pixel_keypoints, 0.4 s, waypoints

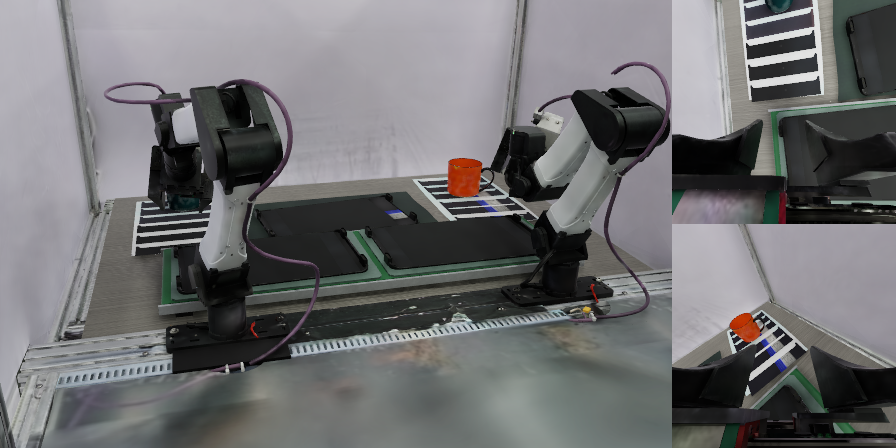R 431 -126 1410, 41 -34 84, 88 40 -26, 88. L -306 -44 1245, -19 31 93, 98 5 18, 65. Camera 565, 0 -93 -38

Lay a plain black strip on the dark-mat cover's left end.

L334417533362480511329457536
